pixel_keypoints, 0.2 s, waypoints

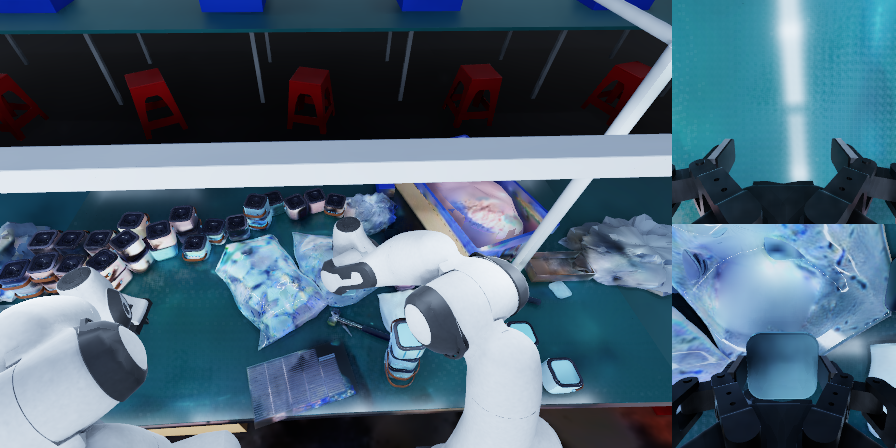R 37 213 1181, 1 65 76, 100 -4 2, 61. L -580 333 990, -1 65 76, -3 76 -65, 85. Camera 1114, 1 -65 -76

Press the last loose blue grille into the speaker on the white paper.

R513561492503591491520590492 L285642500296697497312642503
